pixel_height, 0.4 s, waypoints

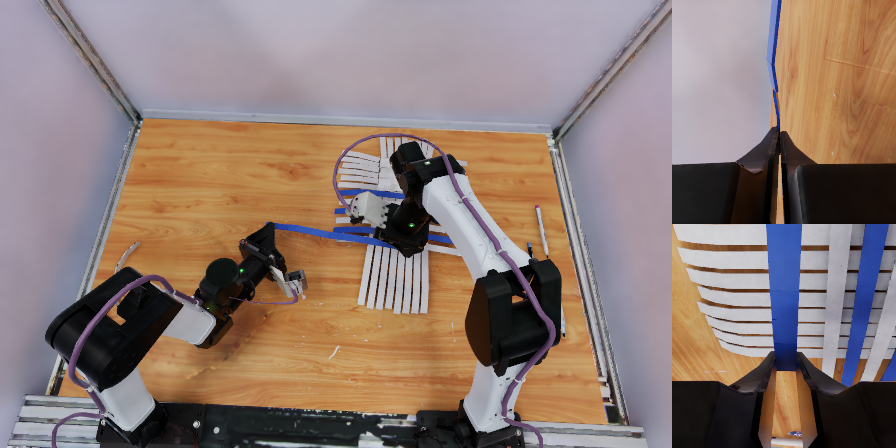R 147 768 290, -22 97 -11, 20 15 97, 14. L -142 780 341, 55 20 81, 6 96 -28, 1. Camera 855, 0 91 41, 100 0 0

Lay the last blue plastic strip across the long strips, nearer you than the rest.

R439252083498491467486 L265224091513480535499
